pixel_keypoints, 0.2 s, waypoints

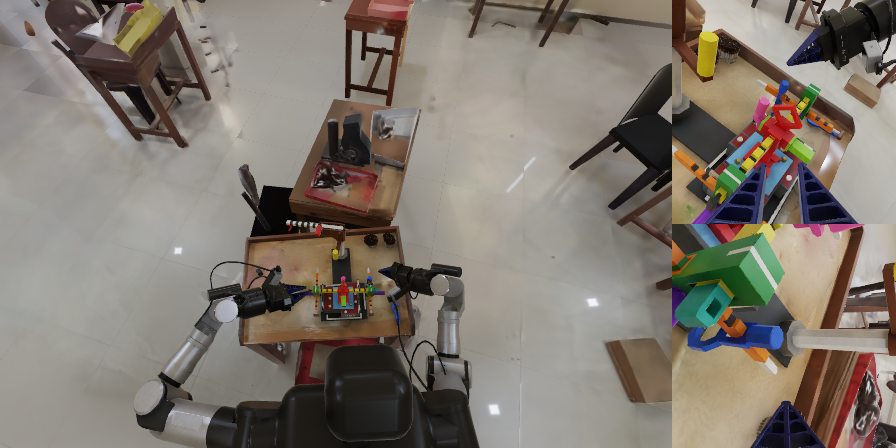R 175 188 1242, -72 -1 69, -42 -79 -45, 0. L -106 228 1088, 85 -15 51, 51 49 -70, 22. Camera 1338, -2 -50 -87

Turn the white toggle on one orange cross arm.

R573575510545572503544565503 L437612500473606497466591503
